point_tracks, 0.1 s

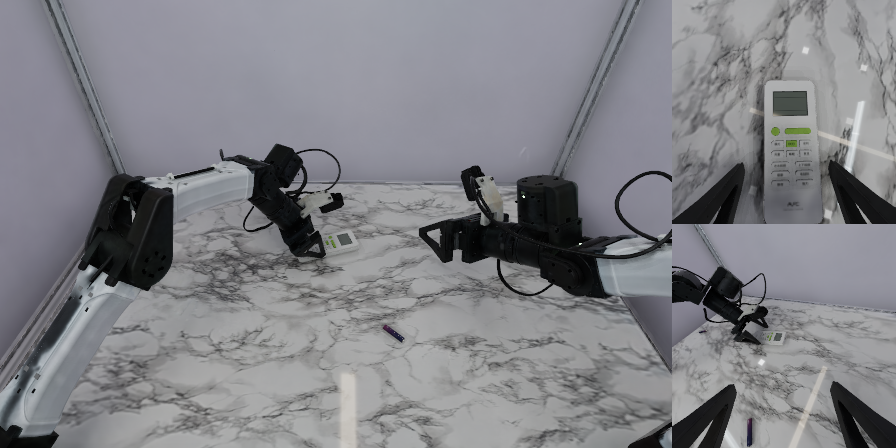R 187 8 704, -59 -16 79, 81 -15 57, 95. L -47 37 898, 52 54 66, 33 59 -74, 81. Camera 638, 1 -76 -65
0: (508.3, 241.8, 0.609)
1: (421.4, 233.9, 0.671)
2: (465.1, 223.6, 0.736)
10: (281.4, 210.4, 0.818)
11: (321.4, 255.6, 0.861)
12: (308.2, 227.0, 0.935)

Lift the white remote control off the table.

0: (508.3, 241.8, 0.608)
1: (421.4, 233.9, 0.671)
2: (465.1, 223.6, 0.736)
10: (287.4, 213.8, 0.822)
11: (327.5, 257.4, 0.867)
12: (313.3, 228.8, 0.939)
